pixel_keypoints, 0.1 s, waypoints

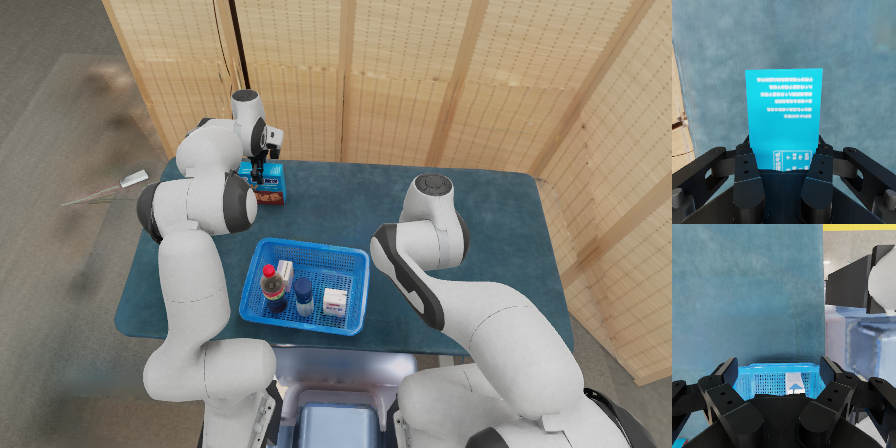R 176 104 1050, -2 55 84, -14 83 -54, 85. L -249 -165 1384, -2 55 83, -7 83 -55, 44. Camera 1203, 2 -55 -84

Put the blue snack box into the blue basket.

R577525500570534500568589500 L421389500425431508427423492
